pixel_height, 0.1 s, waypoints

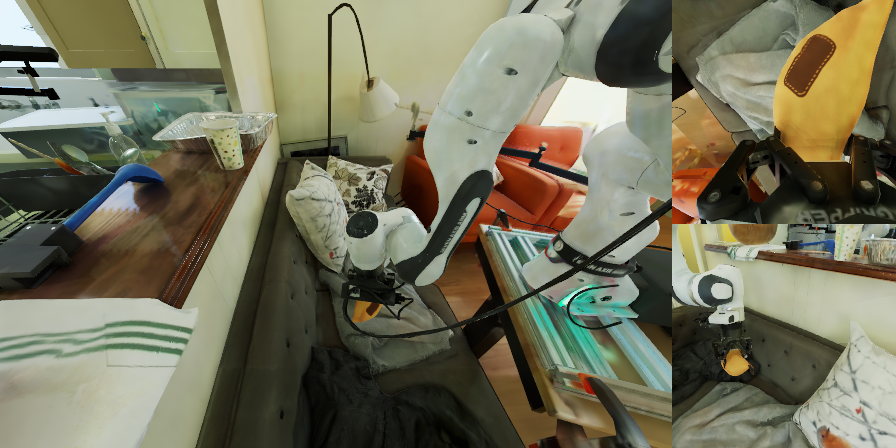R 138 601 421, 22 95 22, -96 17 24, 65. Camera 992, 2 62 78, 100 -3 0

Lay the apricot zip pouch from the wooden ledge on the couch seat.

R375295353499497503460
